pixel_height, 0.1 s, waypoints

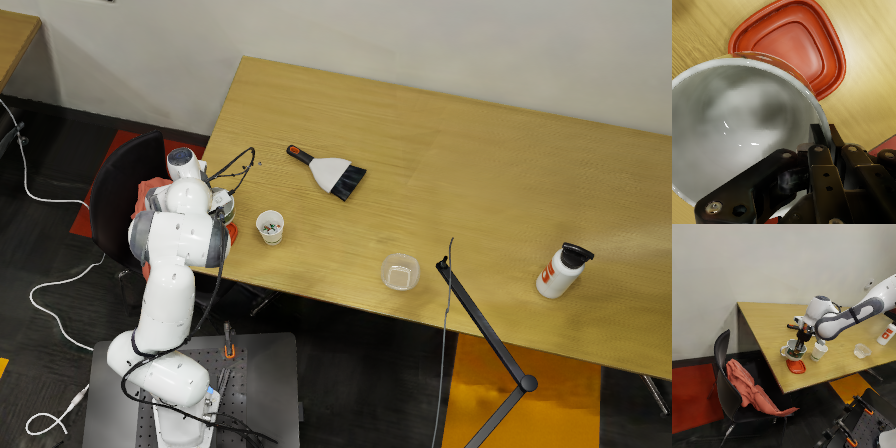R -435 1819 957, -1 100 -1, -80 -1 -60, 7. Camera 1928, 0 89 45, 100 0 0

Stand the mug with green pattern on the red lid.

R200224126500504499494
